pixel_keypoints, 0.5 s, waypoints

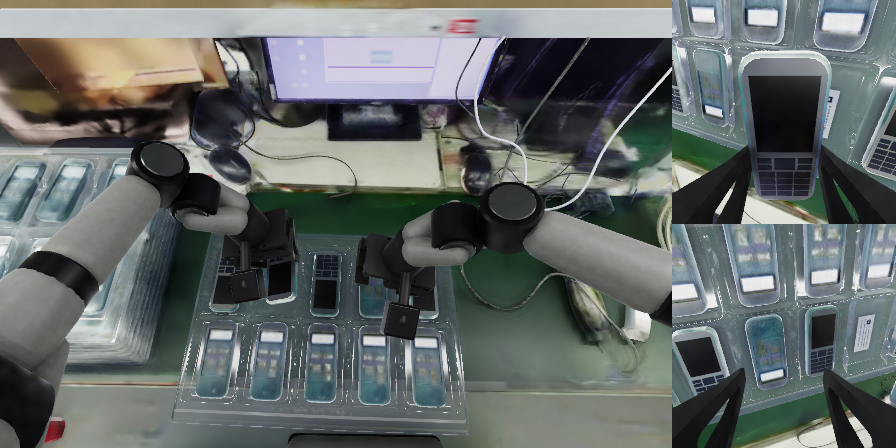R 69 95 613, -25 50 83, -96 -23 -15, 66. L -93 58 644, 34 51 79, -94 22 26, 52. Camera 700, -1 -48 -88

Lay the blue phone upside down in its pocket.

R547551558566595545513591569 L429508543423555538458558564
